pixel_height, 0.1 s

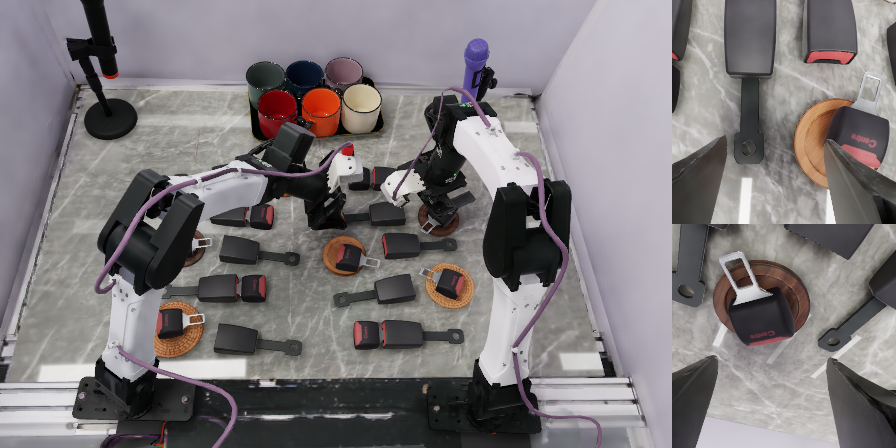R 266 873 569, -9 100 -4, -50 -1 87, 80. L 67 878 534, 84 54 5, 10 -7 -99, 69. Camera 963, 5 87 49, 100 -6 0

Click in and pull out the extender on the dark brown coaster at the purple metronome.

R445196088502497495501 L353201095508500494499
